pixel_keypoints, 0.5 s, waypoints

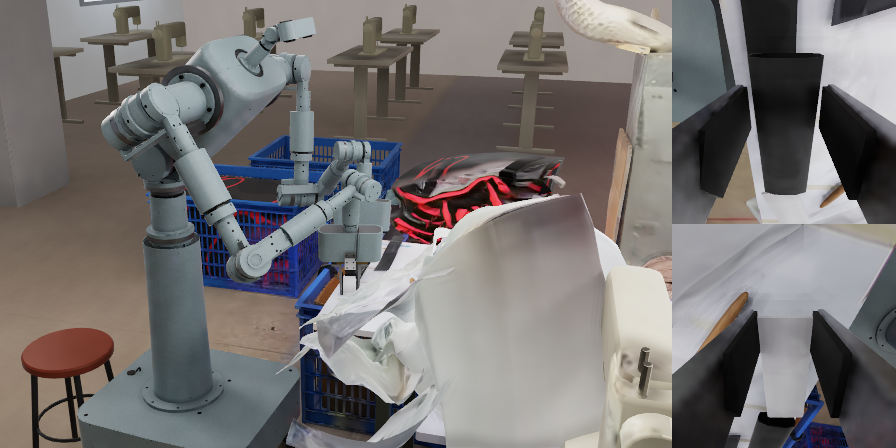R 35 165 1876, 0 88 47, -100 0 0, 33. L 67 99 2055, -4 98 21, 96 10 -25, 44. Camera 850, 0 -94 -34

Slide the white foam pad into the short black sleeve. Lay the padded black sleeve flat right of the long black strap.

R517533505525594504507594505 L526490500532554501515551499
